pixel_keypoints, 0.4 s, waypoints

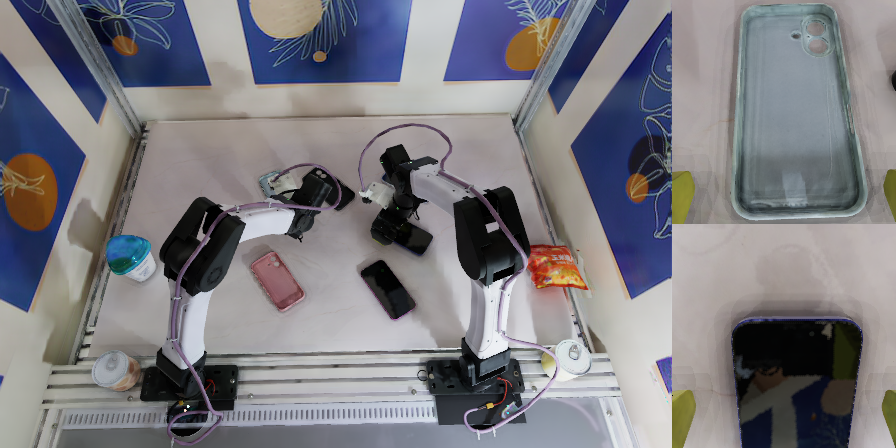R 143 -2 1068, -11 41 90, 55 -74 40, 93. L -131 -47 1101, -29 -20 94, 90 -39 19, 93. Camera 952, -1 -51 -86

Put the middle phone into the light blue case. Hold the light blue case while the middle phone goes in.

R565469521543525517565478518 L463489515472465514434490514
